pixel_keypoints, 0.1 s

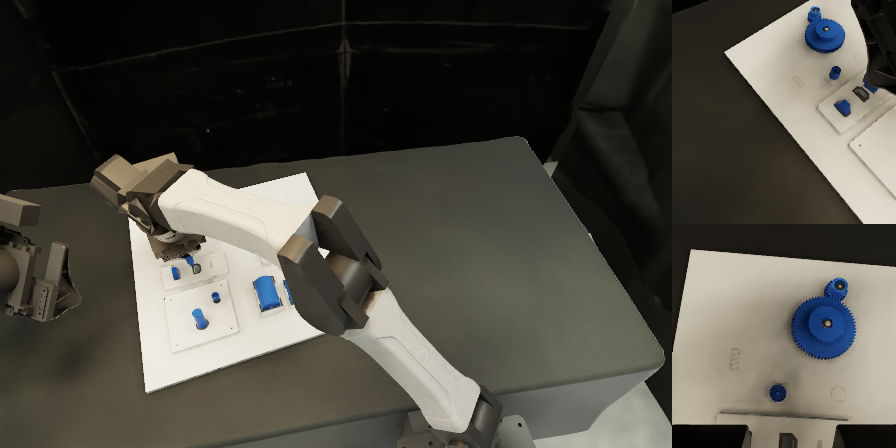R -261 53 788, -19 13 97, 91 -34 22, 9. L -412 102 653, 19 -2 98, 95 24 -18, 74. Camera 716, 0 -64 -77

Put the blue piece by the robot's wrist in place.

R343545518351554518361549515 L141631500
